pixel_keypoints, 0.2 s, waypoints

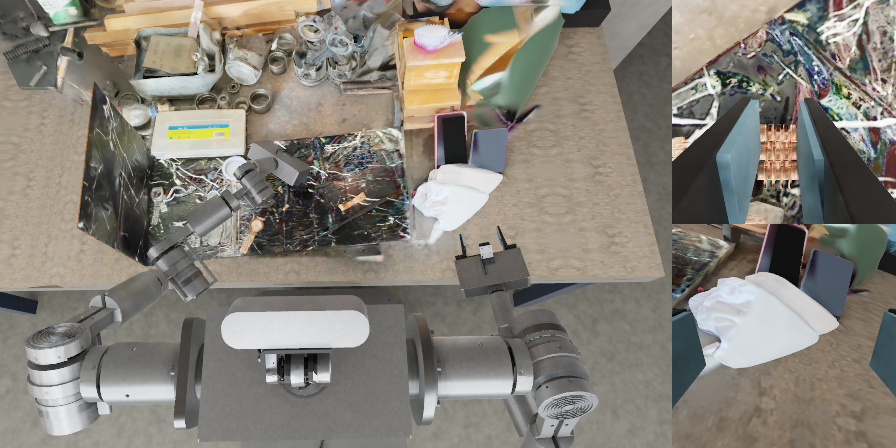R 362 34 1118, -2 -76 65, 95 -23 -23, 82. L -109 -192 1294, 37 -24 89, 82 55 -19, 17. Camera 1207, 0 -32 -95

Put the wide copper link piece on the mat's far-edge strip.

L440399521462393521453386519
